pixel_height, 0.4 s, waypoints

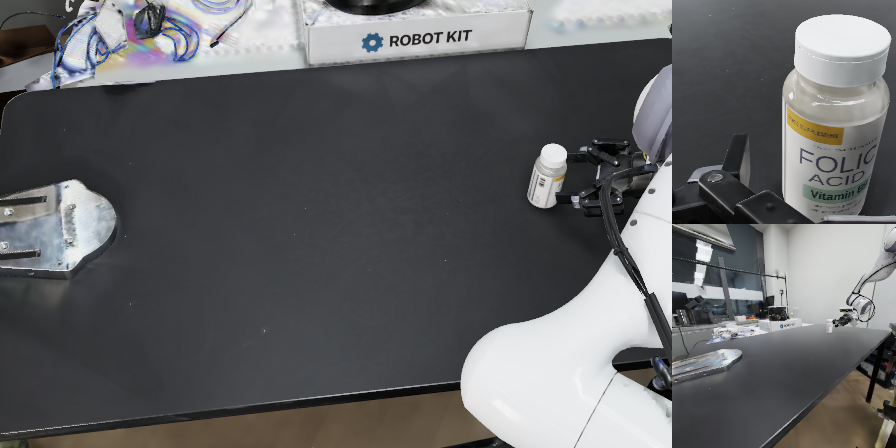R 359 1102 987, -91 32 26, 27 0 96, 88. Camera 1156, 0 78 63, 100 0 0

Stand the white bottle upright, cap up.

R595160108500498502501
